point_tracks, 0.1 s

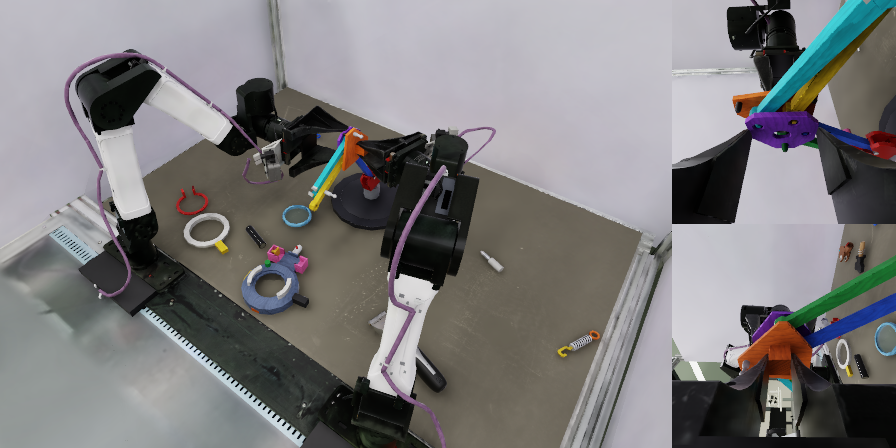R 61 -151 892, -62 -57 54, 1 68 73, 21. L 7 -163 905, 84 40 -36, -1 68 73, 68. Camera 776, -1 -68 -73
0: (409.1, 179.4, 0.827)
1: (367.0, 140.2, 0.877)
2: (366.2, 156.7, 0.907)
10: (291.9, 124.8, 0.948)
11: (339.1, 160.7, 0.937)
12: (339.9, 125.4, 0.873)

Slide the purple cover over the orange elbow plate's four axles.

0: (409.1, 179.4, 0.827)
1: (366.5, 144.6, 0.884)
2: (366.1, 152.8, 0.899)
10: (293.5, 126.4, 0.944)
11: (340.4, 155.5, 0.916)
12: (340.8, 136.6, 0.882)
